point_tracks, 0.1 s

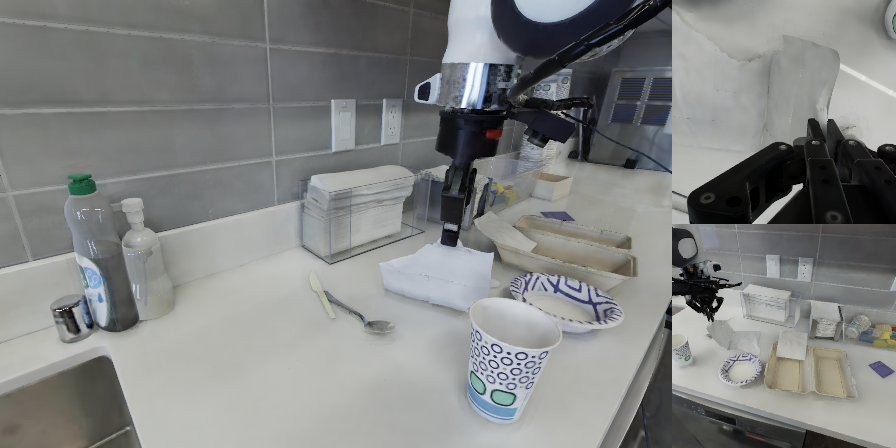R 161 16 486, -3 92 38, -42 34 -84, 8. Camera 340, 1 -93 -36
0: (465.3, 149.5, 0.440)
1: (452.2, 232.1, 0.498)
2: (449.3, 239.5, 0.475)

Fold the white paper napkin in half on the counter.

0: (461.2, 149.0, 0.444)
1: (450.0, 232.7, 0.496)
2: (447.9, 237.8, 0.480)
